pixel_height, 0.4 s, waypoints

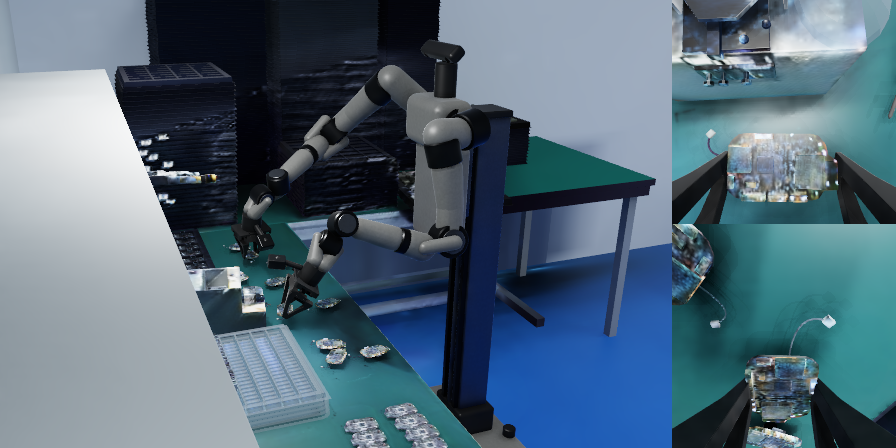R -255 800 1934, -11 98 17, -85 0 -53, 36. L -122 787 1555, -57 82 -6, -11 0 99, 65. Camera 829, 0 34 94, 100 0 0

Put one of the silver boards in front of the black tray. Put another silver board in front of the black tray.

R242233063501505500488 L264278063500527499487
